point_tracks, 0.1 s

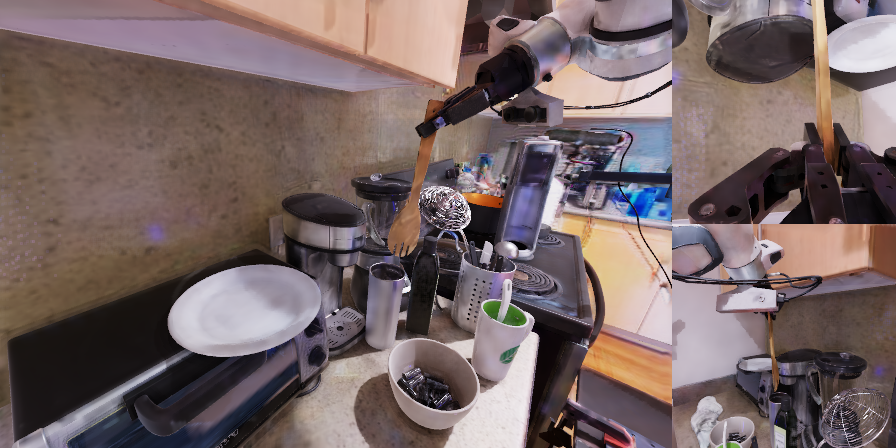R 160 -169 480, -82 52 24, -3 37 -93, 10. Camera 486, 2 -94 -34
0: (490.5, 85.4, 0.451)
1: (423.7, 128.6, 0.493)
2: (428.4, 129.4, 0.466)

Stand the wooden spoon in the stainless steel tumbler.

0: (475.4, 94.3, 0.459)
1: (411.4, 136.0, 0.498)
2: (413.8, 136.7, 0.479)
